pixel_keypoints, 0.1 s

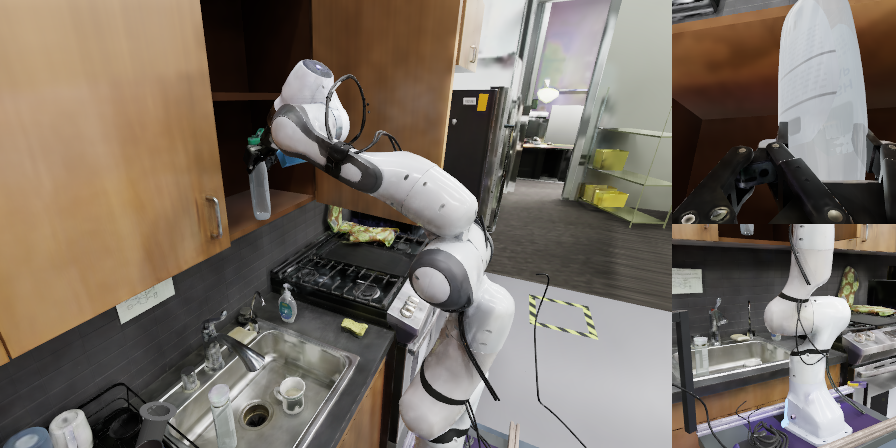R -216 -154 921, -53 50 68, -64 29 -71, 56. Camera 877, 0 -93 -36

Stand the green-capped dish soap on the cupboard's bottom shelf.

R421373528411414510400417540
